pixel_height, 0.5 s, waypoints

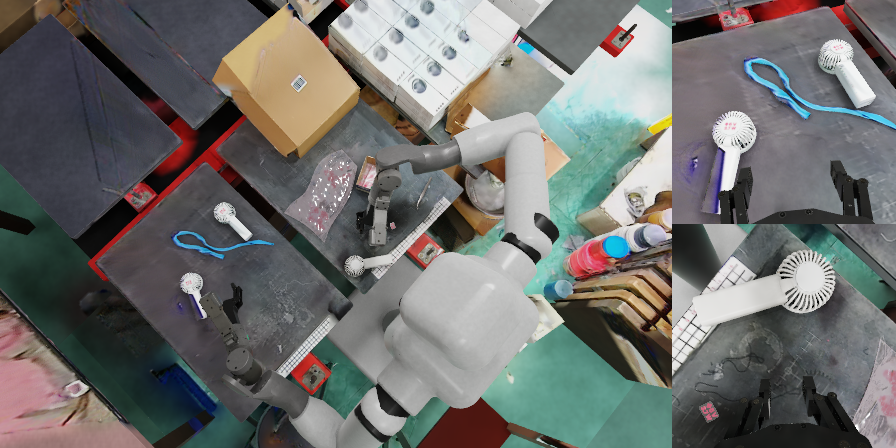R 87 1305 262, -16 90 -41, -99 -14 7, 29. L -318 1250 75, -40 59 70, 86 -1 51, 72. Camera 1357, 0 98 21, 100 0 0

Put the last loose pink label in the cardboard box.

R394226026511454485501
